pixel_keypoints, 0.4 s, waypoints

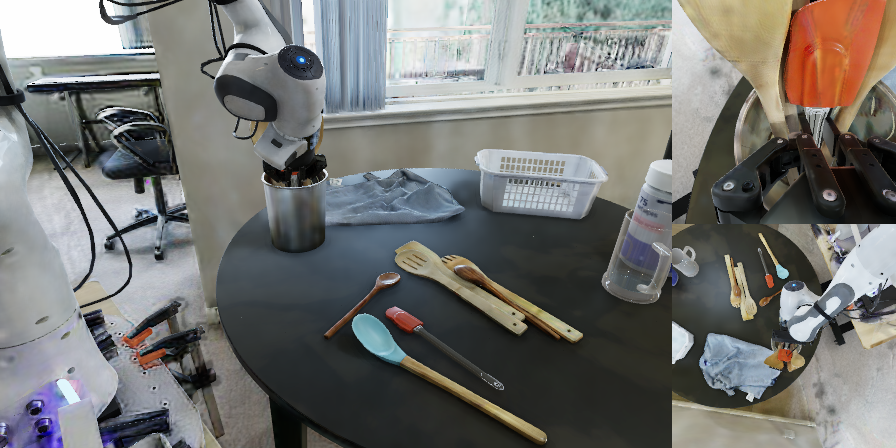R -94 -89 950, -12 45 88, 98 -11 19, 18. Camera 495, -2 -89 -46

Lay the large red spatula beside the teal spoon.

R460376491454426494463426490
